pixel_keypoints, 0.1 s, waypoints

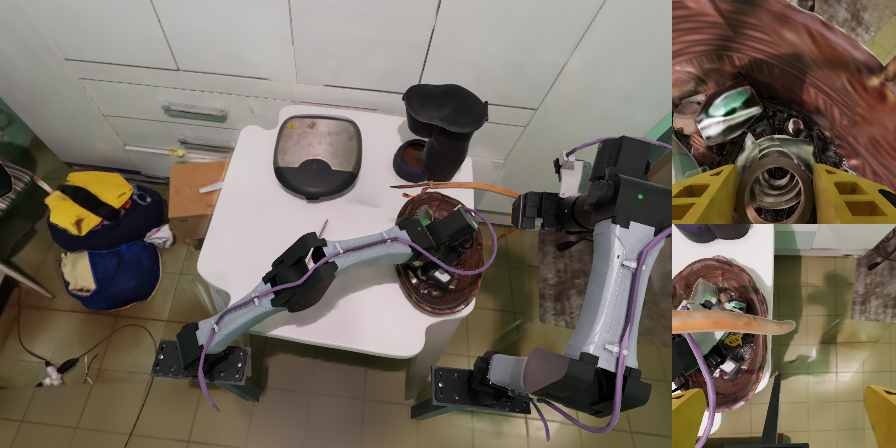R 396 -13 759, 3 5 100, 99 10 -3, 93. L 277 54 1009, 48 5 88, 62 69 -37, 40. Camera 965, 1 -48 -88

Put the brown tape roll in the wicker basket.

R747482500 L597534503617549505596518507
